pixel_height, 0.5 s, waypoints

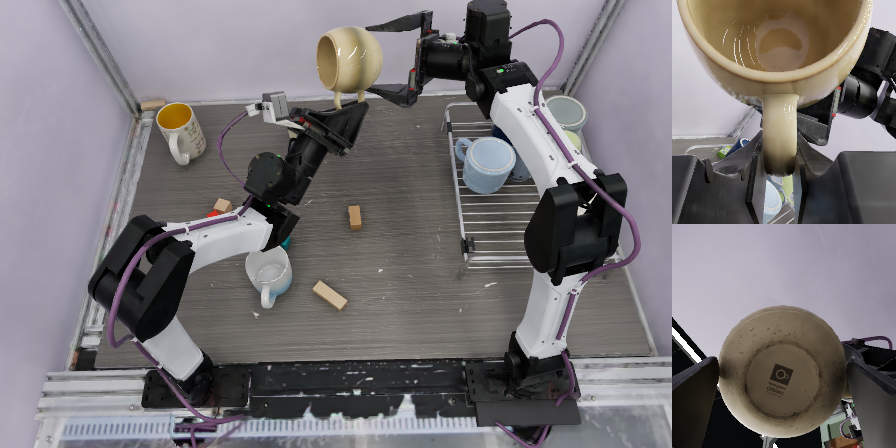R 37 548 630, -92 16 36, -5 86 -51, 89. L 7 590 565, 51 -42 75, 46 -61 -65, 17. Camera 942, -4 87 50, 100 5 0

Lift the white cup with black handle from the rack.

R417083345507492473500 L346115304487490517483
